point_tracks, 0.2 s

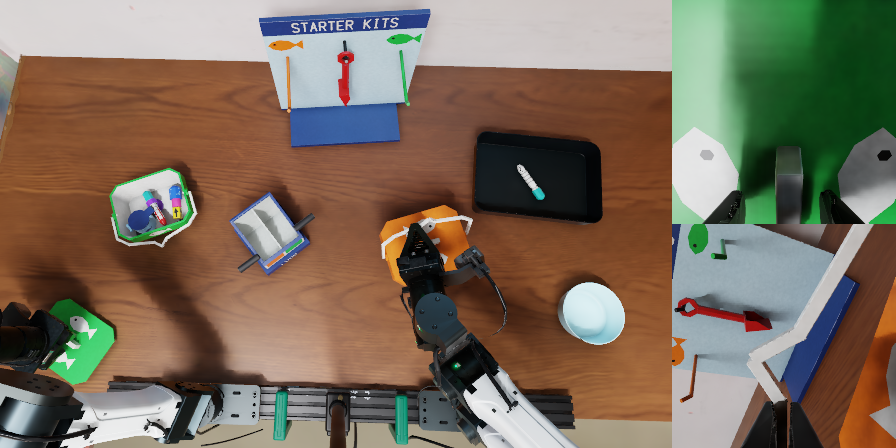R 139 15 710, -7 -87 48, 35 43 83, 4. L -537 233 813, 1 25 97, 52 -83 21, 30. Camera 874, 0 -25 -97
0: (427.9, 299.0, 0.653)
1: (414.6, 229.4, 0.700)
2: (417.2, 235.3, 0.721)
10: (19.4, 343.1, 0.697)
11: (73.5, 330.1, 0.819)
12: (56.9, 352.6, 0.808)

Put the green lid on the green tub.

0: (409.1, 281.4, 0.633)
1: (403.2, 208.8, 0.673)
2: (404.9, 213.7, 0.690)
10: (18.9, 342.9, 0.696)
11: (73.1, 330.0, 0.818)
12: (56.5, 352.3, 0.807)
